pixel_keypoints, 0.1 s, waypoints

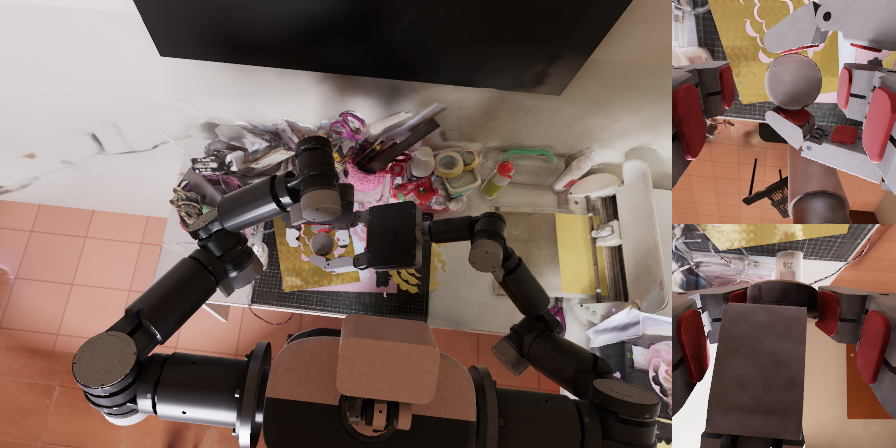R -49 51 1200, -87 12 48, -6 94 -33, 49. L -42 37 1174, -2 37 93, 100 6 0, 98. Camera 1296, 1 -33 -94

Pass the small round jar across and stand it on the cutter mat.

R526523498483512497481549499 L480491493507523493454519493
